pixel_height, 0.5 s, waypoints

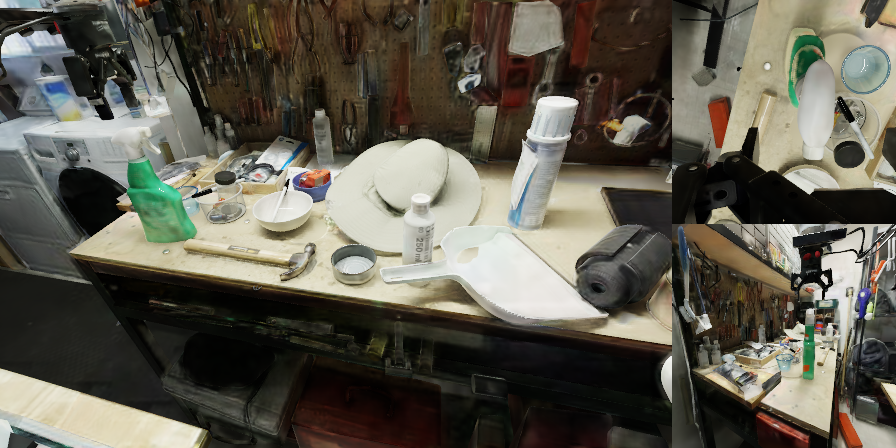R -421 148 631, 0 100 -3, -2 3 100, 88. Camera 441, -5 57 82, 100 8 0

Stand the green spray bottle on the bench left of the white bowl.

R118113294504506500500
